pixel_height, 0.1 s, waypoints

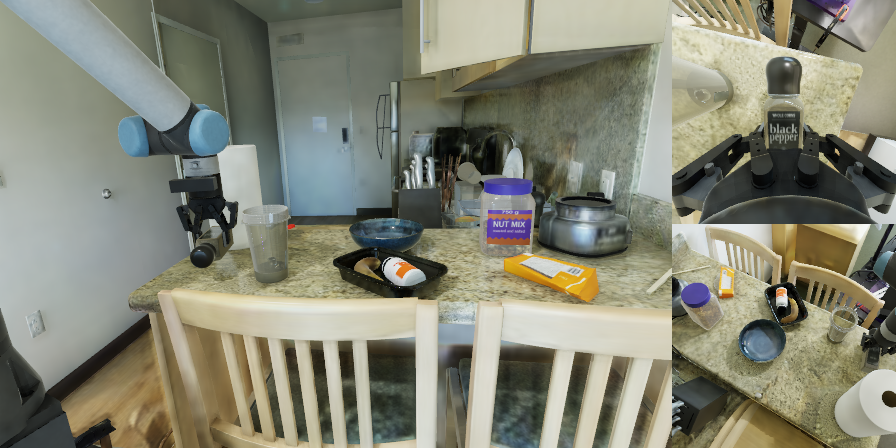R -303 253 854, 0 100 1, -100 0 -1, 49. Camera 331, -2 26 97, 100 6 0

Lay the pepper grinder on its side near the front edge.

R216255041500500500460
